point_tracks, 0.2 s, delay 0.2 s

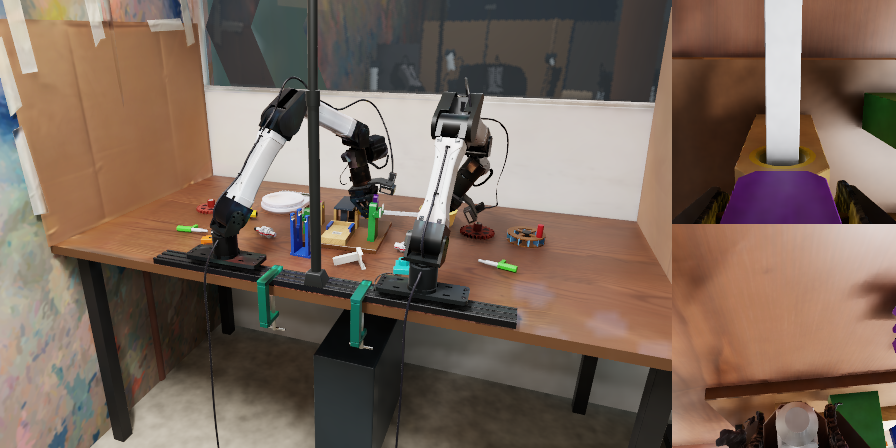R 284 -27 1435, -54 73 42, -30 30 -91, 20. L 98 -35 1494, 22 93 29, -29 35 -89, 46. Camera 575, 0 -93 -36
0: (461.4, 182.9, 1.385)
1: (435.4, 212.7, 1.453)
2: (433.6, 216.6, 1.417)
10: (360.3, 173.9, 1.459)
11: (366.0, 215.9, 1.464)
12: (371.1, 208.8, 1.523)

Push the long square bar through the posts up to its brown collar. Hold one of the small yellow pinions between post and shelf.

0: (463.3, 184.4, 1.386)
1: (437.6, 215.7, 1.445)
2: (436.7, 217.6, 1.426)
10: (360.2, 173.9, 1.459)
11: (367.8, 213.3, 1.485)
12: (369.4, 211.2, 1.502)
